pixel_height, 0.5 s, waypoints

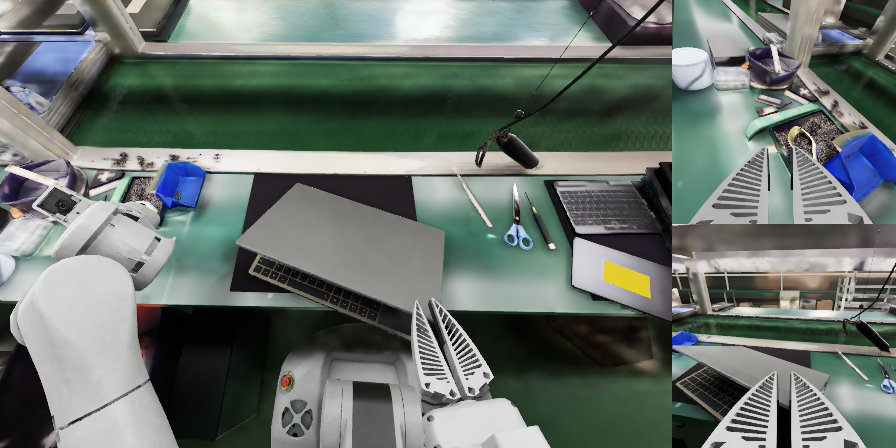R 123 396 65, -13 31 94, 99 0 14, 15. L -440 479 250, -62 67 42, 47 -12 88, 28. Base. Camera 554, -1 89 46, 100 1 0

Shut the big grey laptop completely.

R427311158500500500501 L124225075500500500499 B526500500
